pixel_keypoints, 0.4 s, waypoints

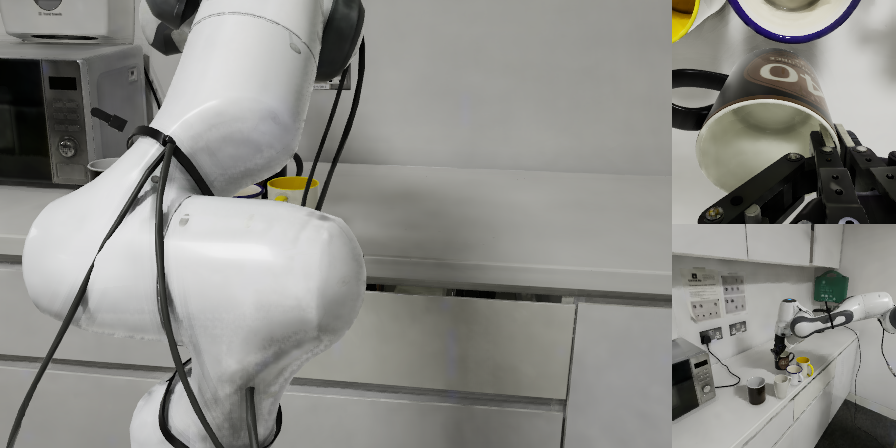R -170 -128 1394, 4 85 53, -99 -4 14, 6. Camera 435, 0 -95 -31

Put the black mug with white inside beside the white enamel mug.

R335311492345408495333409490
